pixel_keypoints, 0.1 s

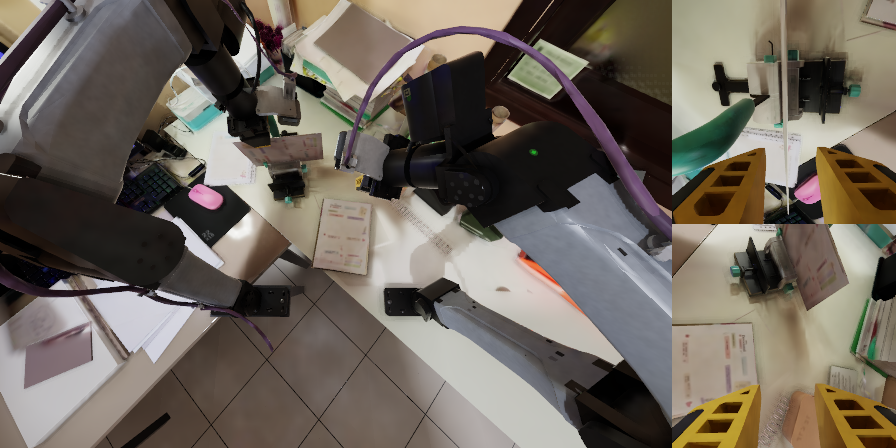R 54 -107 377, -47 -21 86, 22 -97 -12, 31. L -161 -206 424, 7 10 99, 13 99 -11, 30. Camera 561, 0 -29 -96

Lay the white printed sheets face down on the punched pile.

R575416500524437499530403501 L403315571434387552432355552
